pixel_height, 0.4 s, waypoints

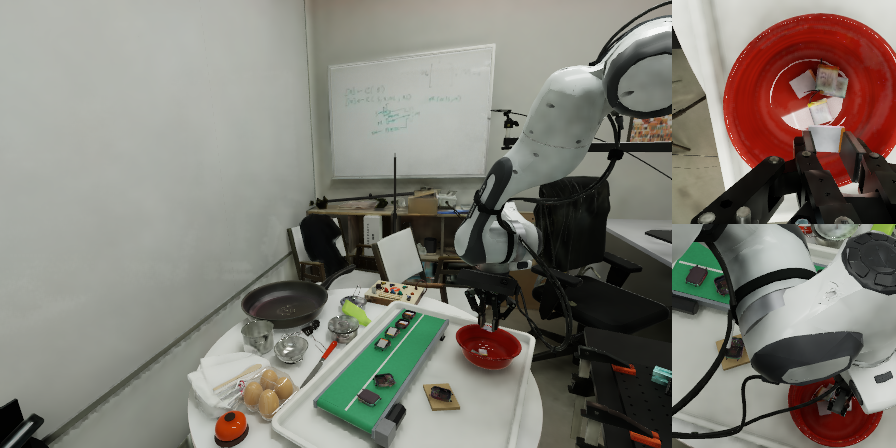R 398 503 821, 0 100 1, -76 0 65, 26. Camera 604, -1 24 97, 100 4 0

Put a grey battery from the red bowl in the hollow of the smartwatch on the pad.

R461348100504477498474
